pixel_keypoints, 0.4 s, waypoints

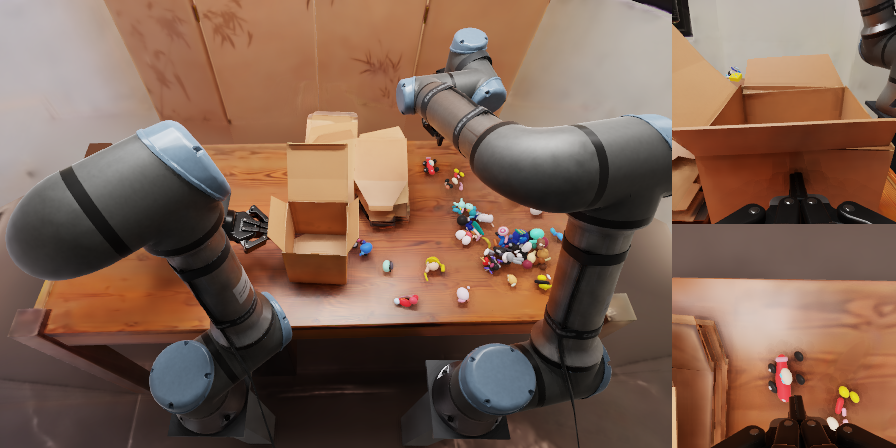R 292 -235 1165, 0 53 85, 100 -4 3, 0. L -134 23 1006, 96 16 22, -1 83 -56, 0. Camera 983, 0 -53 -85

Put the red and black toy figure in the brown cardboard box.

R611336515590384513611383514 L395502500445521498446507502
